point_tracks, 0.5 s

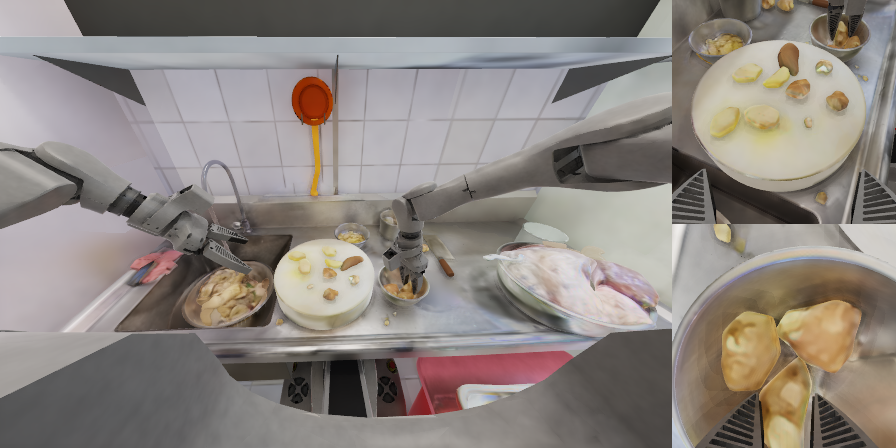R 273 230 690, 21 84 51, -39 -40 83, 42. L -254 85 525, 57 50 65, 43 50 -75, 119. Base. Camera 617, -1 -84 -55
0: (410.1, 262.6, 0.629)
1: (416.6, 292.5, 0.665)
2: (404.5, 281.0, 0.716)
10: (200.6, 234.3, 0.447)
11: (247.0, 271.4, 0.473)
12: (243.7, 240.3, 0.578)
base: (0.000, 0.000, 0.000)

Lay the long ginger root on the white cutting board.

0: (410.6, 262.6, 0.626)
1: (412.7, 288.5, 0.679)
2: (408.8, 284.8, 0.695)
10: (200.6, 234.3, 0.447)
11: (247.0, 271.3, 0.473)
12: (243.6, 240.3, 0.578)
